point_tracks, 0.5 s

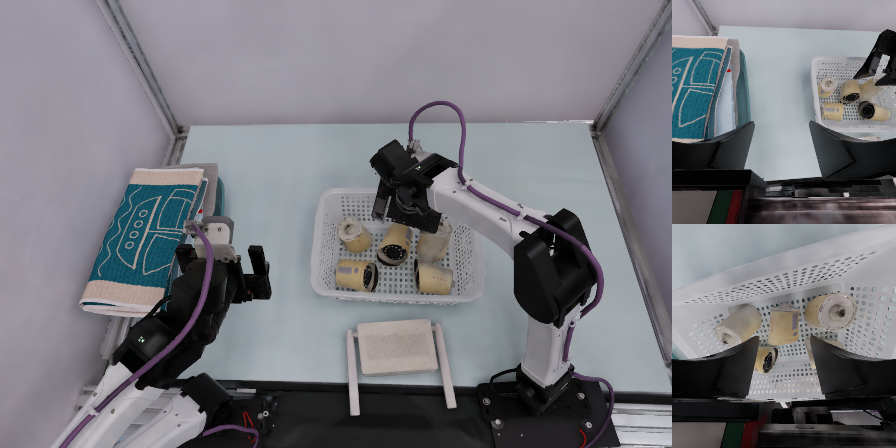R 144 -6 990, 10 9 99, 96 25 -12, 80. L -171 72 824, 11 -56 82, 99 1 -13, 88. Camera 959, -6 -53 -84
0: (406.2, 215.5, 0.871)
1: (380.6, 215.7, 0.996)
2: (426.4, 227.2, 0.984)
10: (218.1, 312.6, 0.726)
11: (269.4, 264.9, 0.817)
12: (210.9, 263.8, 0.831)

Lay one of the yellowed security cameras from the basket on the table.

0: (396.8, 209.2, 0.880)
1: (376.8, 218.4, 1.006)
2: (421.9, 229.1, 0.984)
